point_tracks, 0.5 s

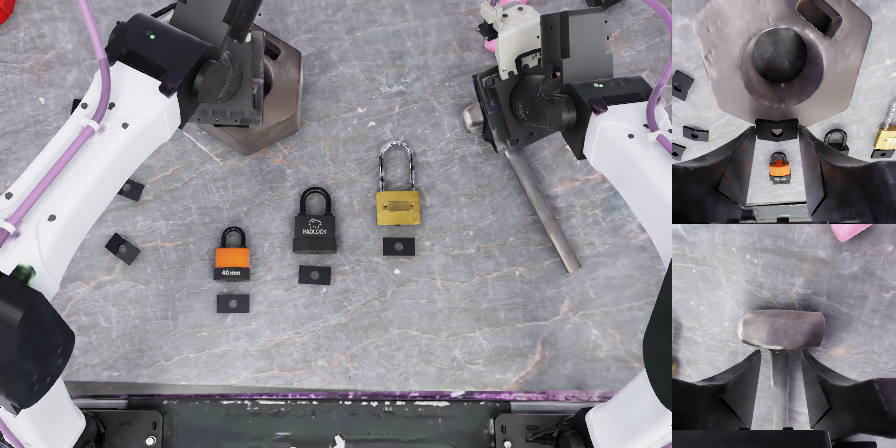R 218 -133 852, -24 -22 94, 90 -42 13, 43. L -126 -137 777, 2 -17 99, 100 4 -1, 42. Camera 851, 0 -15 -99
0: (553.1, 130.4, 0.739)
1: (481.4, 132.2, 0.848)
2: (522.4, 113.2, 0.856)
10: (209.6, 109.5, 0.659)
11: (256.5, 110.9, 0.777)
12: (204.8, 108.7, 0.778)

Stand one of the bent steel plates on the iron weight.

0: (552.8, 139.5, 0.747)
1: (482.1, 142.9, 0.857)
2: (522.5, 124.2, 0.865)
10: (212.9, 110.3, 0.664)
11: (253.8, 110.9, 0.782)
12: (211.2, 108.7, 0.782)
